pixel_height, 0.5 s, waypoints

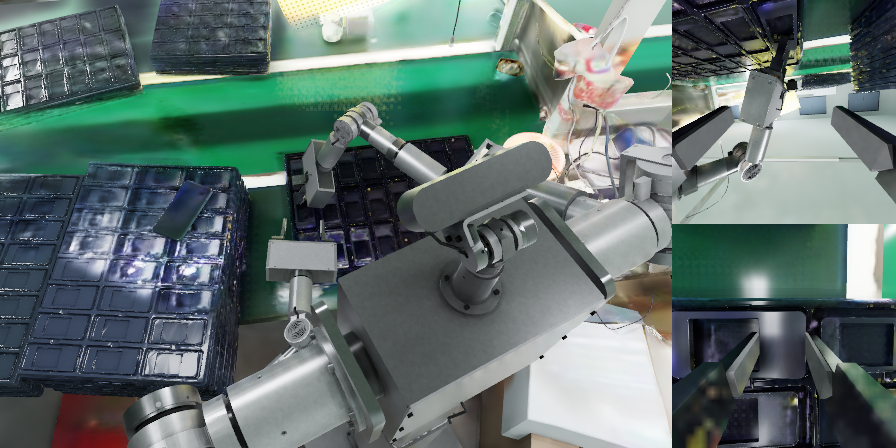R -90 1160 774, -37 93 1, -13 -7 99, 35. L -78 1042 615, -2 26 96, -100 -9 0, 80. Camera 1211, 0 86 51, 100 0 0

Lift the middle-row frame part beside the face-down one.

R303197051500500500515 L303225169500500500500
